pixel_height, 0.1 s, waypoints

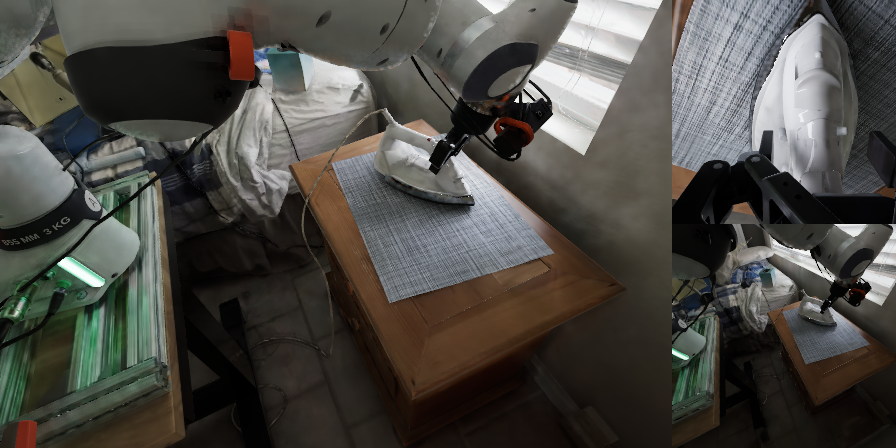R 172 467 581, -25 94 23, -70 -1 -71, 70. Camera 561, -9 73 67, 99 13 0

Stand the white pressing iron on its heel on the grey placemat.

R443162088501502500499
